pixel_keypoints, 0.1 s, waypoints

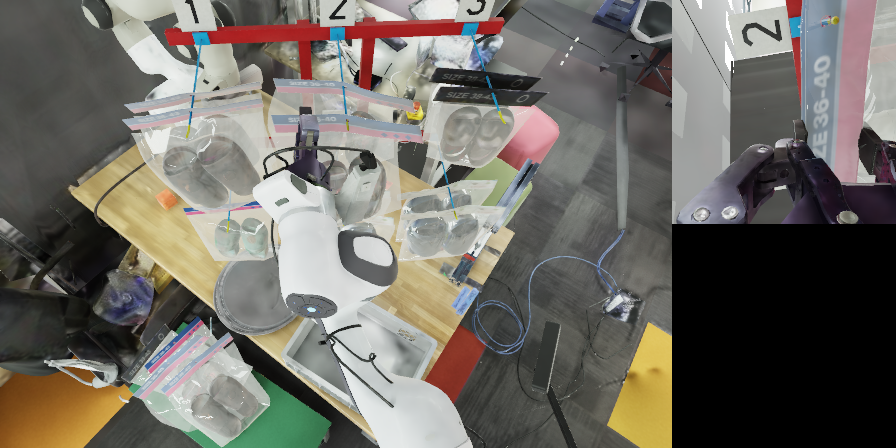R -56 -178 750, -6 -85 53, -17 53 83, 40. Camera 1439, 1 -50 -86

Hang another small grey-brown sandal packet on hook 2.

R470418529468330539468341495
